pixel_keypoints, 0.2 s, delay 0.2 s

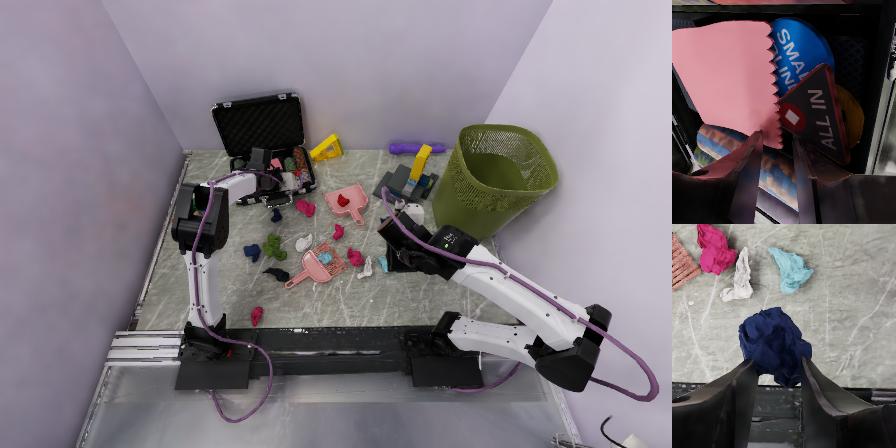R 159 95 739, -4 -2 100, 100 -2 4, 32. L -256 -149 1047, 8 -11 99, 10 99 10, 24. Camera 858, 2 -52 -86

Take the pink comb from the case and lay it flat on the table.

R598551426577532438585532435 L419434508431445508430423505
